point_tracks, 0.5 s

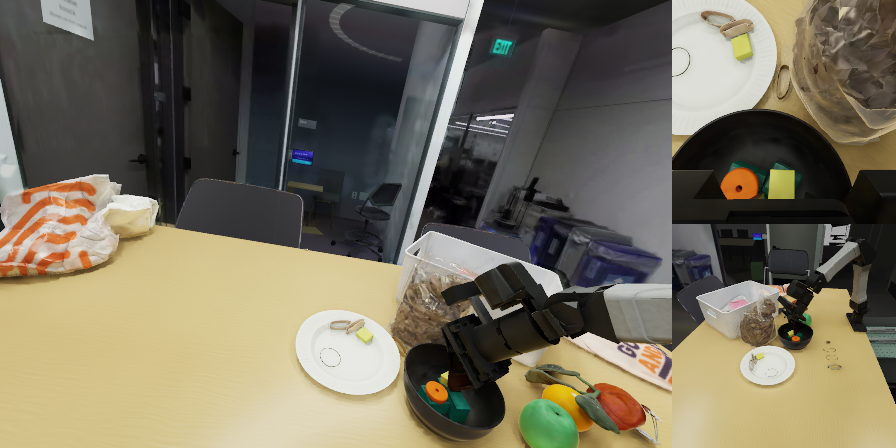R 228 289 496, -41 59 70, 85 -3 53, 40. Camera 451, 17 -93 -33
0: (518.9, 367.9, 0.413)
1: (450.8, 388.1, 0.480)
2: (470.7, 376.8, 0.512)

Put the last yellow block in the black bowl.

0: (496.6, 306.5, 0.417)
1: (429.3, 331.6, 0.487)
2: (453.5, 321.1, 0.524)
